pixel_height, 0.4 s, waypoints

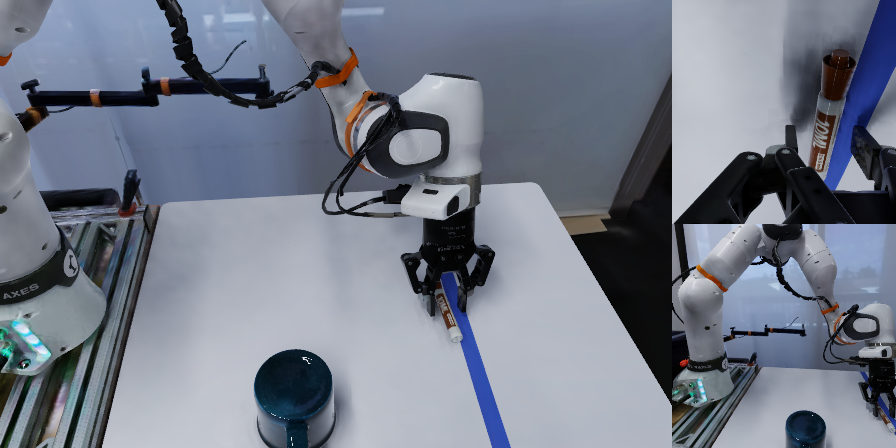R 171 631 489, 5 92 -39, 99 0 15, 46. Camera 650, 0 68 73, 100 0 0

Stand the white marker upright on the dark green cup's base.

R447306018500500500499
